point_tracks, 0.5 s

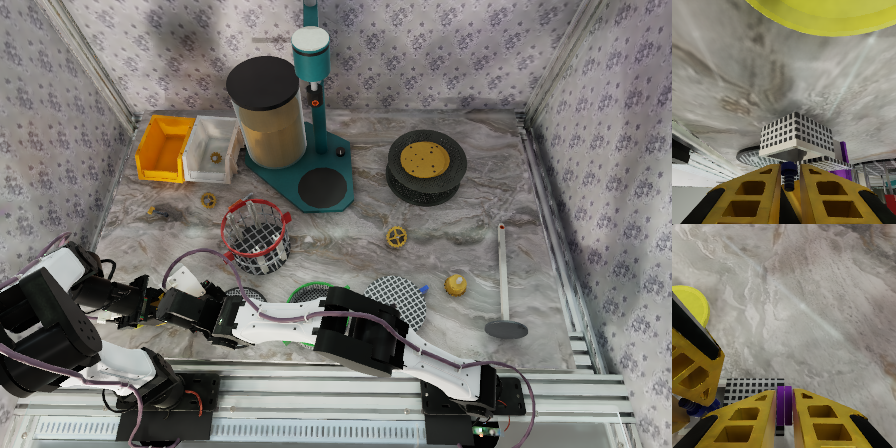R -313 158 869, -54 -14 83, 69 -64 34, 8. L -356 188 852, 59 39 71, -2 -87 50, 9. Camera 877, -2 -48 -88
0: (208.0, 313.9, 0.769)
1: (187.8, 300.7, 0.864)
2: (198.1, 291.7, 0.874)
10: (115.2, 297.2, 0.767)
11: (171.5, 305.1, 0.859)
12: (169.0, 318.1, 0.845)

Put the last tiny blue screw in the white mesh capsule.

0: (208.0, 313.9, 0.769)
1: (189.2, 299.4, 0.865)
2: (196.6, 292.9, 0.872)
10: (115.2, 297.1, 0.767)
11: (172.2, 302.1, 0.862)
12: (168.7, 320.7, 0.842)
